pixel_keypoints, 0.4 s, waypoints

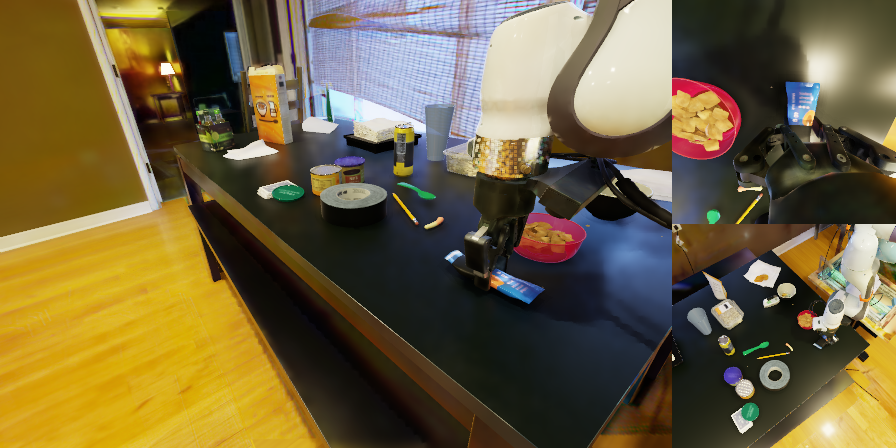R 239 79 500, 8 90 44, -77 33 -55, 45. Camera 330, -7 -89 -45

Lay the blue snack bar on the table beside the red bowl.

R665469501656570484648580529
